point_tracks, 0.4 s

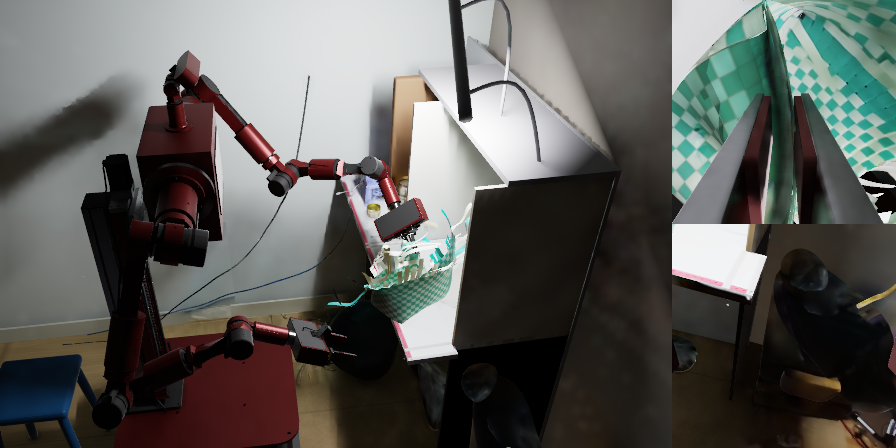R 25 322 1613, 91 25 32, 24 30 -92, 92. L 240 85 1928, 33 89 -32, 76 -45 -46, 9. Camera 1291, 0 -83 -56
0: (302.3, 340.3, 1.574)
1: (340.2, 338.8, 1.665)
2: (351.3, 359.9, 1.562)
10: (399.6, 217.1, 1.967)
11: (417.7, 249.4, 1.921)
12: (409.9, 253.5, 1.935)

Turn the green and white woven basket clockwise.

0: (302.2, 339.3, 1.576)
1: (340.1, 337.8, 1.666)
2: (351.2, 358.8, 1.563)
10: (405.1, 216.7, 1.968)
11: (419.8, 250.3, 1.922)
12: (414.5, 252.9, 1.933)
